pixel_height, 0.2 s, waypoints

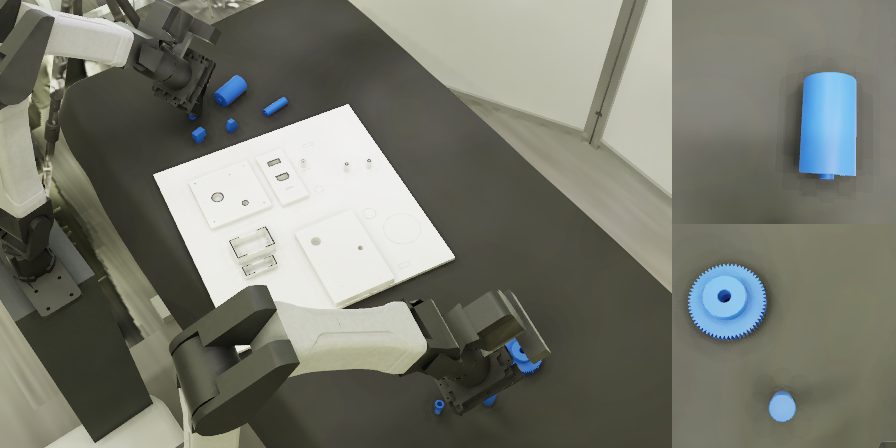R 180 1040 455, 47 86 19, 38 -1 -92, 31. L -264 1076 1030, 31 83 46, 83 0 -56, 31. Camera 1098, 0 81 58, 100 0 0

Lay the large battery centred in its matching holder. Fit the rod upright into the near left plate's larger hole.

R464395058500500500501 L188096056507500496499
